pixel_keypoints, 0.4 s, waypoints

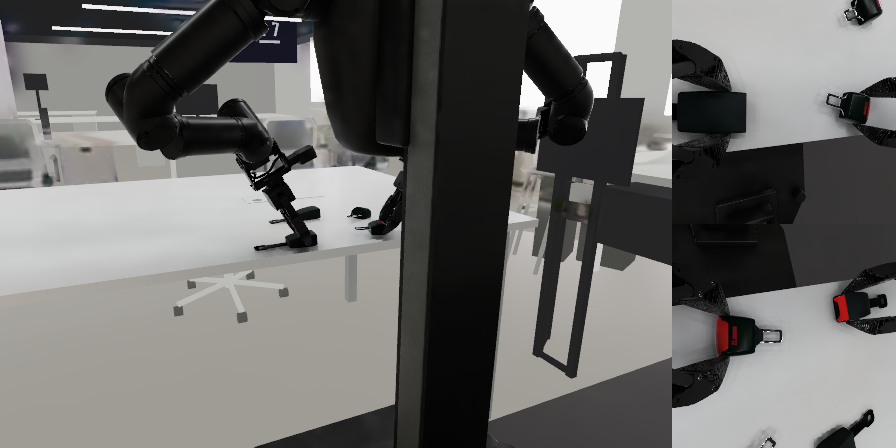R 128 12 1272, -49 86 16, -16 -26 95, 51. L -79 40 1189, 44 80 40, 36 25 -90, 50. Camera 373, 0 -96 -27

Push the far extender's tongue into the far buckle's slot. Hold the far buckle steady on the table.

R548452485529514488523506470 L447466500473527508466520492
